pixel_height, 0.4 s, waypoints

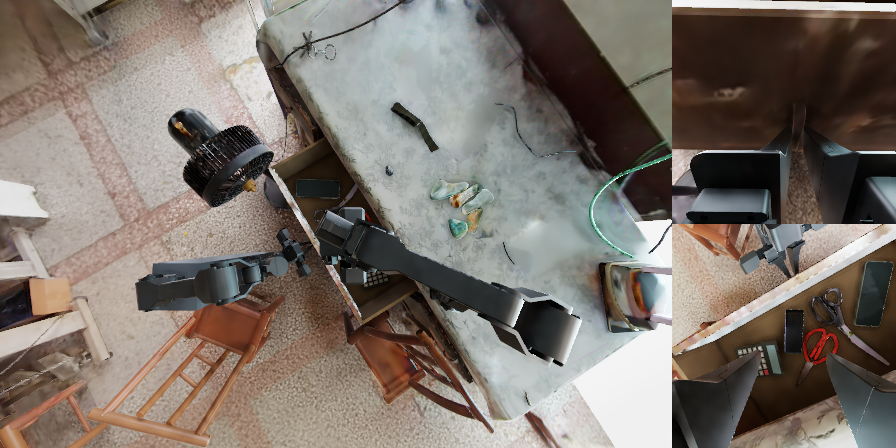R 37 627 -6, -16 99 -1, -2 0 100, 59. L -91 848 -6, 72 54 43, 52 -2 -86, 7. Camera 937, 1 100 8, 100 -1 0

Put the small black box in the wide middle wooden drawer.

R347245310500500500501 L344224092506500490493
